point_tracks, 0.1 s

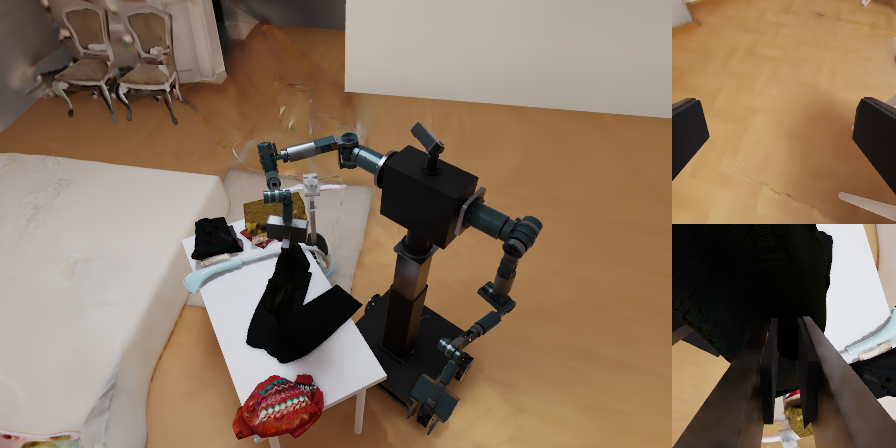R -190 99 1783, -8 69 72, -99 -14 3, 9. L 301 716 1633, -49 87 6, -76 -45 46, 80. Base. Head -29 49. Camera 1845, 0 -71 -71
0: (287.7, 228.2, 1.697)
1: (291.3, 249.7, 1.783)
2: (284.0, 248.7, 1.784)
10: (436.3, 394.9, 1.626)
11: (408.0, 414.3, 1.656)
12: (431.6, 432.6, 1.610)
base: (0.000, 0.000, 0.000)
head: (-0.499, 0.850)

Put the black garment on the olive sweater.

0: (286.6, 228.0, 1.698)
1: (289.2, 249.4, 1.783)
2: (284.2, 248.7, 1.784)
head: (-0.497, 0.849)
